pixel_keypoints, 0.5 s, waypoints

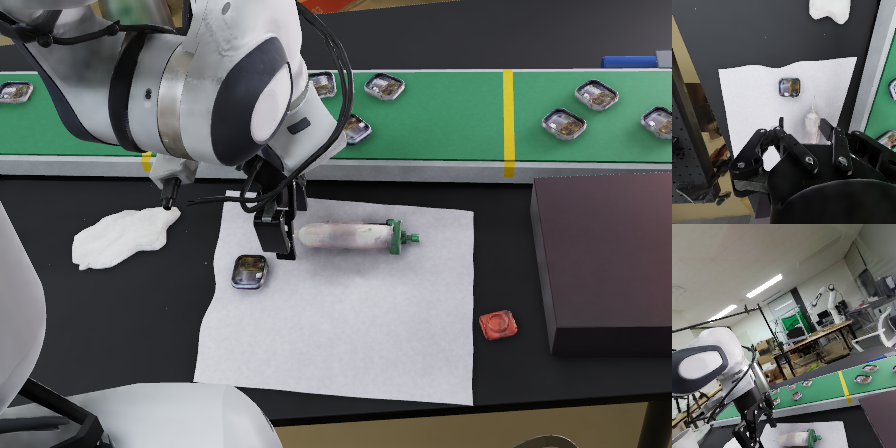R -49 6 898, 9 63 77, 14 -77 62, 66. Camera 748, -11 -64 -76

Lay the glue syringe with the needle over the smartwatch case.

R498384530503542525514452527
